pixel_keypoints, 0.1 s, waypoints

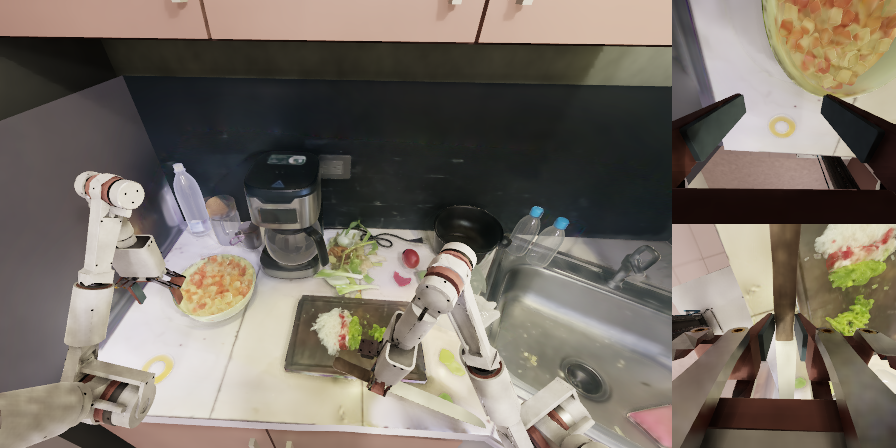R 78 305 571, -14 69 71, 32 -64 69, 23. L -410 182 679, -2 77 63, 100 1 2, 78. Base. Camera 843, 0 -77 -64

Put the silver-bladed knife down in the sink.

R589675474563722488567700472 L307563500 B500500499
